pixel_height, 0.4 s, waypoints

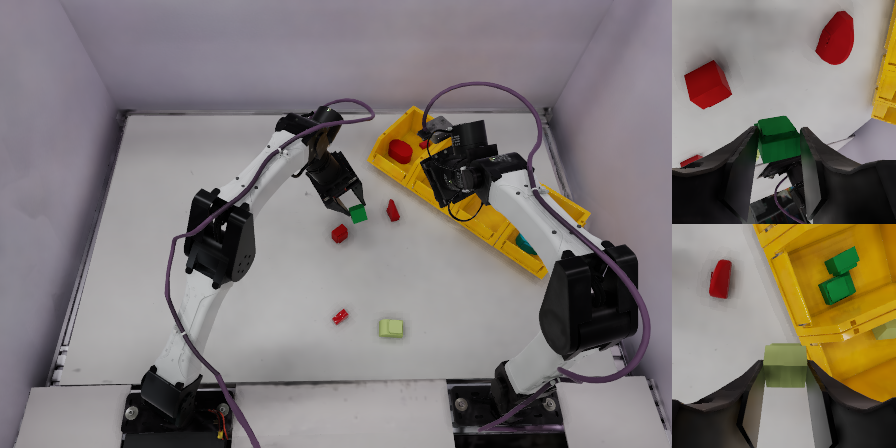R 232 804 554, -16 80 58, 88 -15 45, 31. L 44 855 552, 44 90 5, 81 -42 42, 35. Camera 952, 1 86 51, 100 -1 0

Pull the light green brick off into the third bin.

R493186132464486493469 L362204051558551522465
